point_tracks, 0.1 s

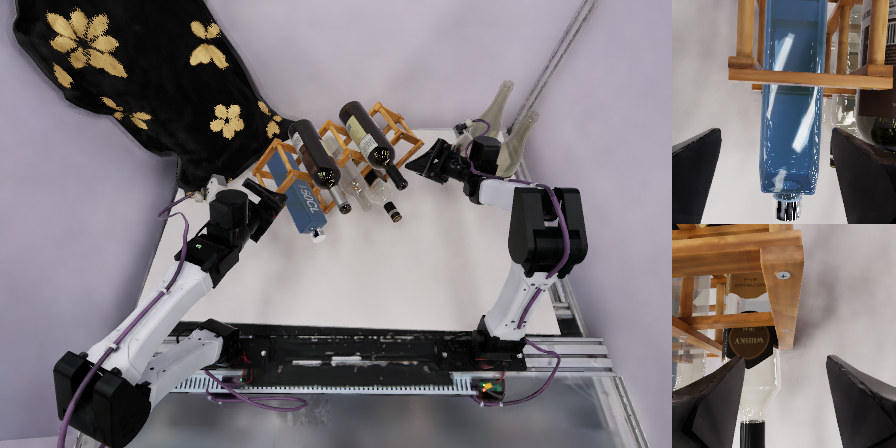R 229 -163 924, -65 -43 63, 64 13 75, 62. L -154 -38 786, 13 -50 86, 59 -65 -47, 78. Camera 854, -3 -49 -87
0: (452.3, 181.6, 0.848)
1: (408.9, 163.2, 0.893)
2: (422.1, 170.8, 0.955)
10: (256.3, 234.4, 0.683)
11: (283.3, 194.5, 0.763)
12: (263.2, 221.6, 0.809)

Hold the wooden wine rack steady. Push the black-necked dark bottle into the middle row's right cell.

0: (451.5, 193.5, 0.826)
1: (405.7, 171.4, 0.859)
2: (423.0, 178.9, 0.938)
10: (233.5, 215.5, 0.701)
11: (268.1, 186.6, 0.786)
12: (252.5, 206.0, 0.823)
